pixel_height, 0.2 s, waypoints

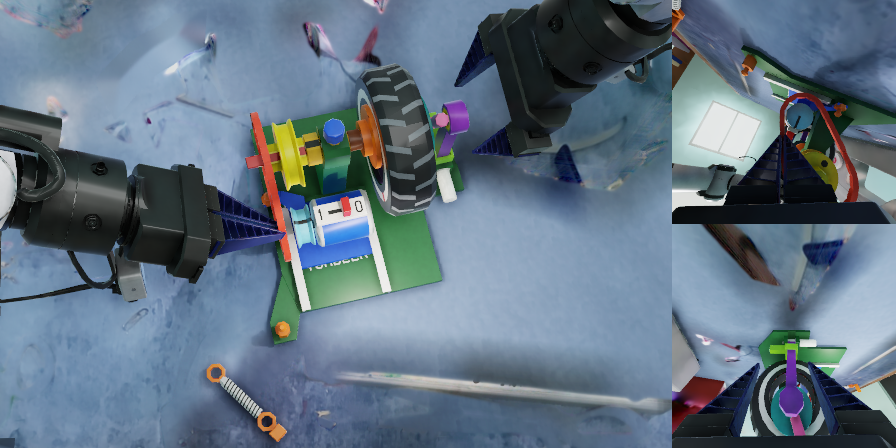R 163 761 330, -32 95 -1, 22 6 -97, 74. L -42 762 202, 86 50 -4, -20 41 89, 6. Camera 858, 2 96 27, 100 -3 0

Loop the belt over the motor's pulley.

R473115097501499499501 L281231097501506499494
